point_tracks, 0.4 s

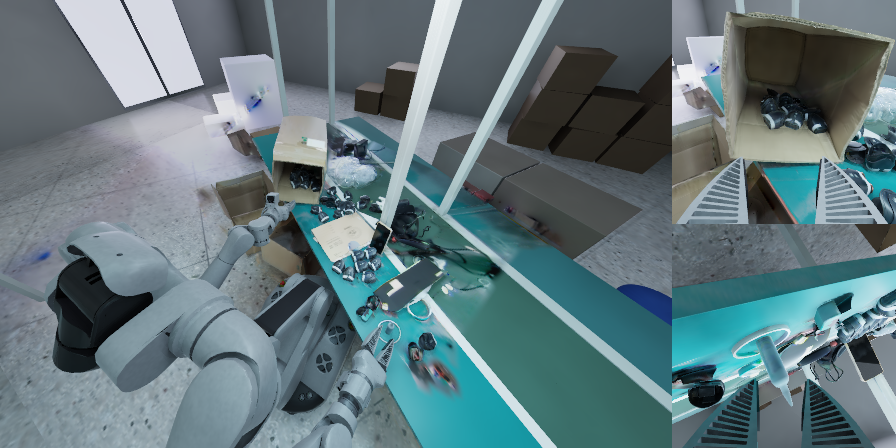R 165 379 738, 55 -32 78, -63 -77 13, 48. L -251 -112 1088, 7 -42 90, 100 7 -5, 77. Camera 871, 1 -68 -73
0: (369.7, 364.7, 0.645)
1: (391.4, 344.0, 0.734)
2: (378.2, 327.4, 0.742)
10: (278.1, 210.3, 0.979)
11: (295.3, 202.2, 1.085)
12: (276.1, 201.0, 1.090)

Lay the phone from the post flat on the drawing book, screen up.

0: (364.7, 363.2, 0.628)
1: (386.2, 342.7, 0.722)
2: (376.5, 323.3, 0.715)
10: (278.1, 210.3, 0.979)
11: (295.5, 202.2, 1.085)
12: (276.0, 201.0, 1.090)
